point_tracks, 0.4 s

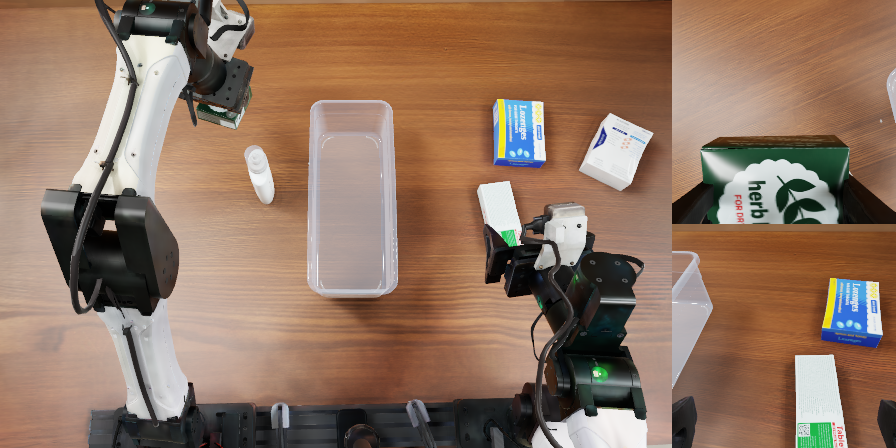R 257 7 786, -16 -68 72, 99 -12 10, 91. L -165 -194 848, 10 5 99, 94 32 -11, 55. Camera 911, 0 -30 -95
0: (559.3, 295.7, 0.700)
1: (482.9, 233.7, 0.780)
2: (559.1, 224.1, 0.792)
10: (197.9, 68.0, 0.729)
11: (248.7, 101.8, 0.844)
12: (202.3, 86.9, 0.852)

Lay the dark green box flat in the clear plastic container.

0: (563.7, 277.8, 0.692)
1: (485.5, 226.4, 0.784)
2: (561.8, 216.4, 0.793)
10: (209.9, 73.8, 0.667)
11: (267.6, 110.8, 0.777)
12: (227.1, 84.7, 0.791)
